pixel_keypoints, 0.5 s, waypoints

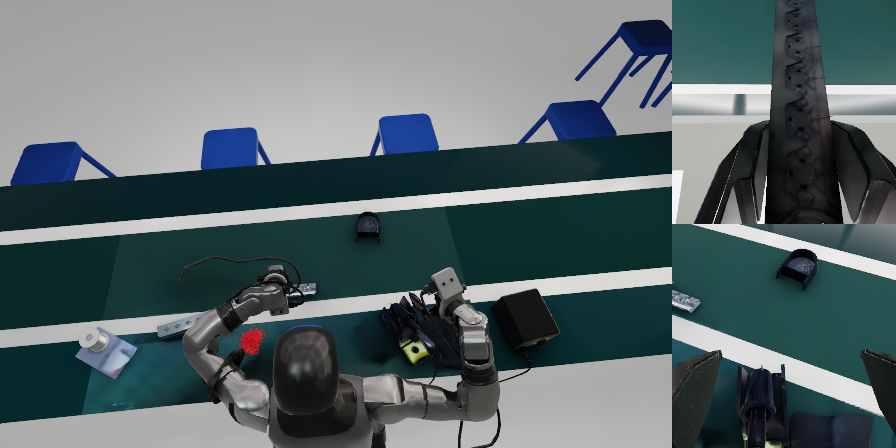R 218 153 939, -37 -33 87, 89 -39 24, 82. L -163 135 1079, -9 -21 97, -99 11 -6, 35. Camera 1153, -2 -51 -86

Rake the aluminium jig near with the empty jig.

R622634500 L435582472437563479443561476
